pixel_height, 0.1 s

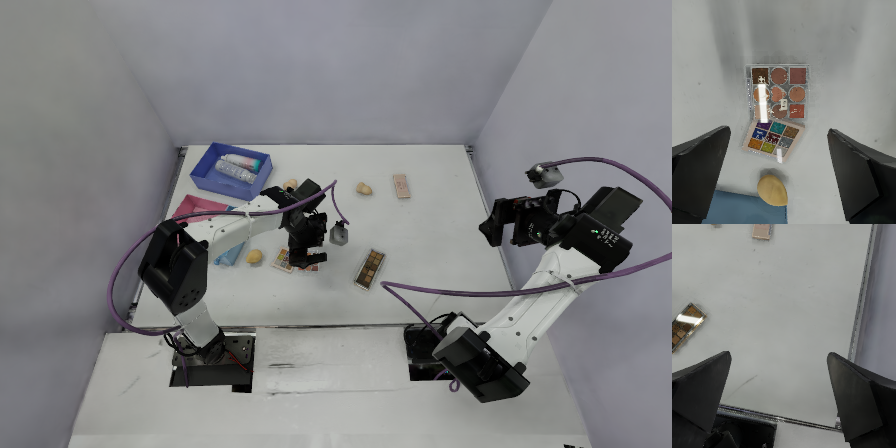R 382 557 345, -17 57 80, 98 -1 21, 86. L -73 767 372, 33 94 -1, 1 -2 -100, 86. Camera 855, 1 86 52, 100 -2 0

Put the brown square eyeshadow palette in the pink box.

R502222298500500500501 L308252081503498498501
